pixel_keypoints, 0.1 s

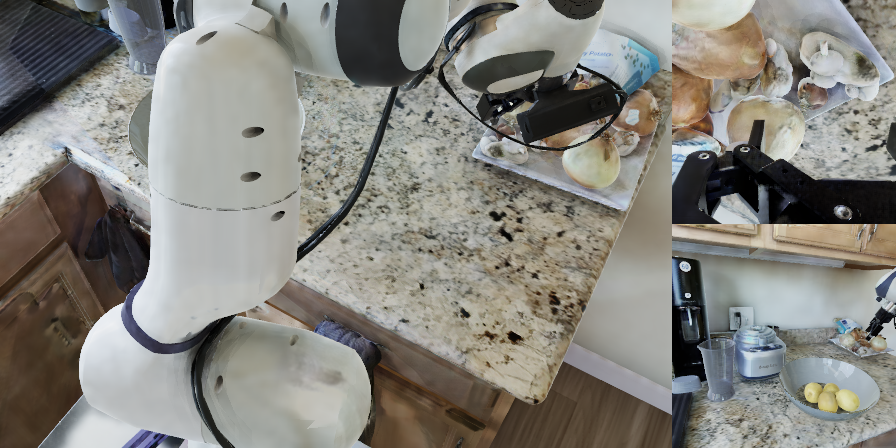R 300 -185 1068, 9 23 97, -95 32 1, 88. Camera 846, 0 -62 -78

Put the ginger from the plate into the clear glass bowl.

R720274525730309524671343519
